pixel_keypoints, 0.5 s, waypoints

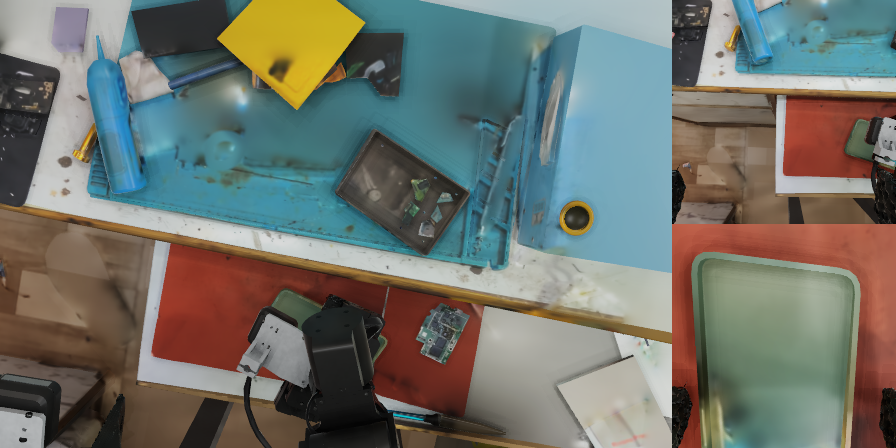R -21 133 861, -21 -27 94, 45 -88 -15, 93. L -217 138 575, 9 -60 79, 98 17 2, 94. Camera 852, -2 14 -99

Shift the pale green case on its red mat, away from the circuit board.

R505741503462729503504611505 L152912500
